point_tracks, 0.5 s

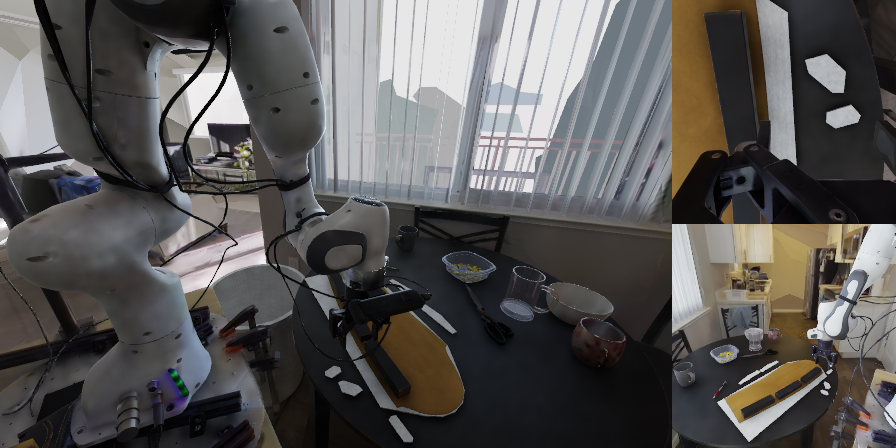R 54 274 634, -2 93 37, -94 11 -32, 76. Camera 627, 0 -92 -39
0: (361.9, 298.9, 0.589)
1: (377.5, 336.3, 0.649)
2: (339.8, 346.4, 0.619)

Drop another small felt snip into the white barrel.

0: (408.4, 368.5, 0.503)
1: (421.1, 400.7, 0.568)
2: (382.0, 421.0, 0.531)
